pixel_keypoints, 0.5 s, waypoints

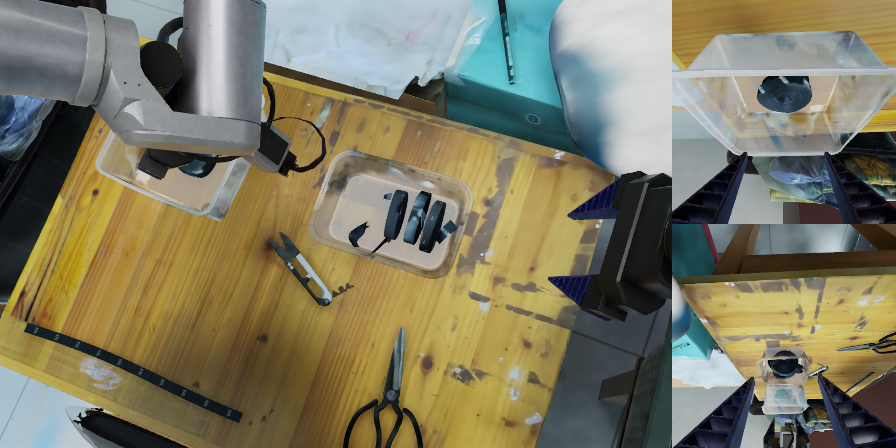R 226 24 724, -31 7 95, -34 92 -18, 65. L -187 -115 854, -31 2 95, -43 89 -16, 77. Camera 857, -18 -25 -95

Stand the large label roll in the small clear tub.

R820528500 L373363593340435582378329581
